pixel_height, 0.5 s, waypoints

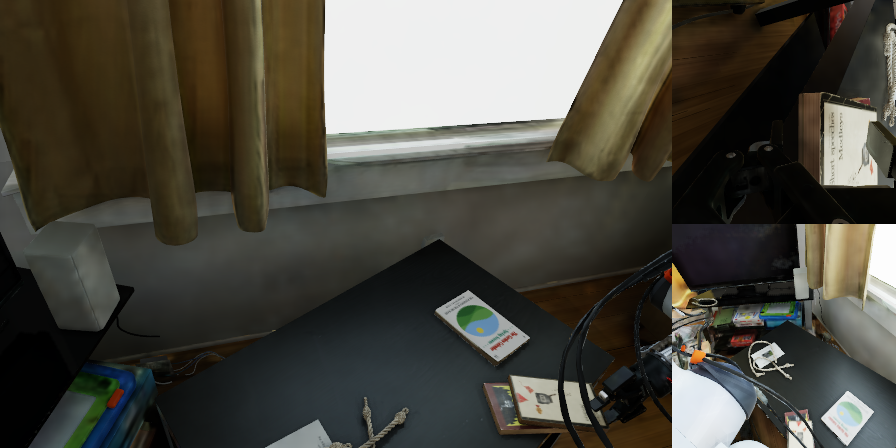R 585 830 493, -79 51 -34, -55 -83 4, 62. Camera 862, 4 60 80, 100 -6 0

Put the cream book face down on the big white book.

R589410045502504508501
